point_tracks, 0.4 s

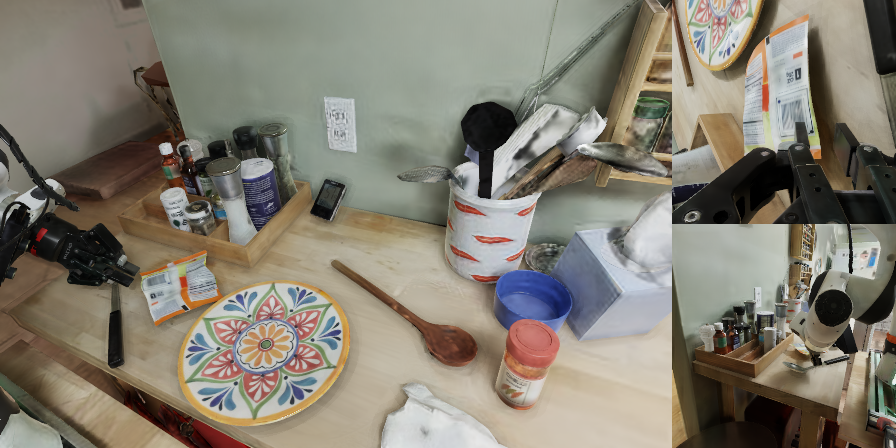R -384 94 728, 83 50 26, -56 74 37, 25. Camera 517, -9 -81 -59
0: (62.5, 243.2, 0.697)
1: (132.5, 266.2, 0.720)
2: (123.5, 283.2, 0.737)

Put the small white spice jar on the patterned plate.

0: (48.6, 195.0, 0.667)
1: (110.9, 239.5, 0.687)
2: (102.1, 248.8, 0.715)
